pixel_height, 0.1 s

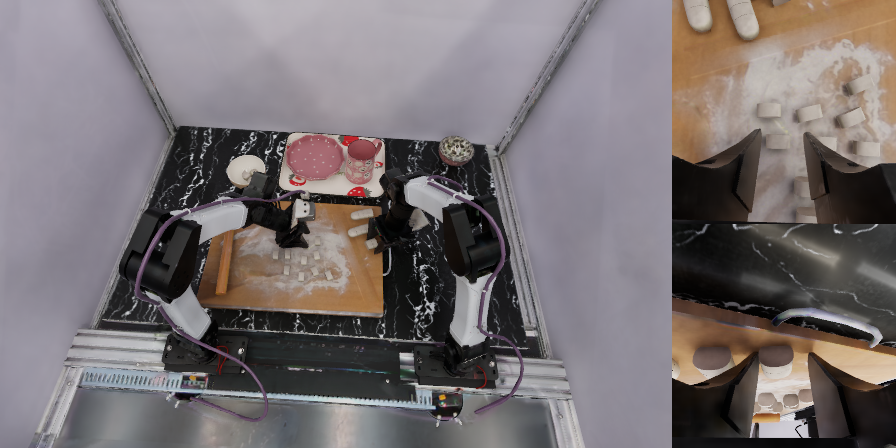R 135 901 468, -12 99 -9, 37 -4 -93, 44. L -61 857 462, 82 57 -1, 0 -2 -100, 39. Camera 934, 2 86 51, 100 -2 0

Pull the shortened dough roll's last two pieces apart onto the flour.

R377240044503501501501 L323236087501488500501
